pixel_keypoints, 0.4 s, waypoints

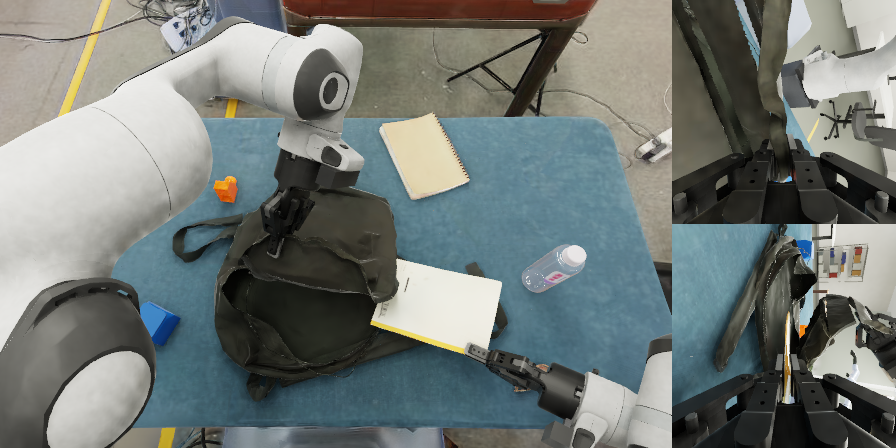R 241 221 699, -84 -30 46, -28 -49 -83, 5. L -95 34 670, -31 91 28, -42 14 -90, 8. Camera 861, -1 -39 -92

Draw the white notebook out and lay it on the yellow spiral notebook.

R735748464657696477657690484 L463428501440532506446529495
